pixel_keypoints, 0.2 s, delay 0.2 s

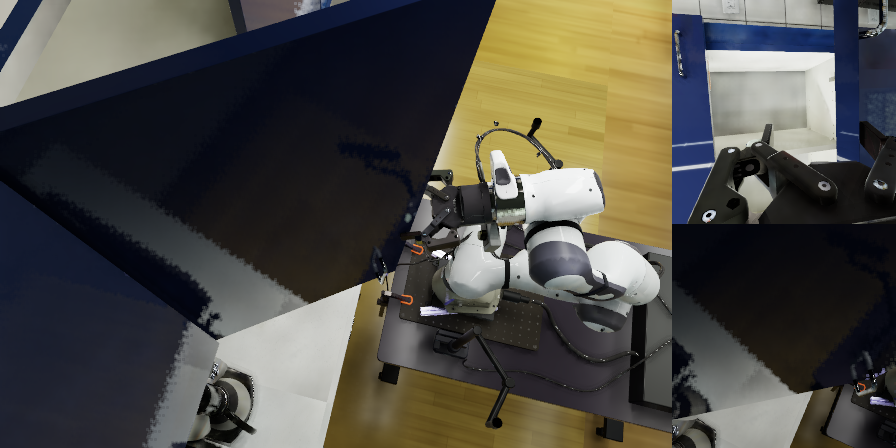R 115 -19 964, -96 11 24, 1 92 -38, 88. Camera 1711, 0 -37 -93

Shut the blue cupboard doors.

R577391544519363554515436558
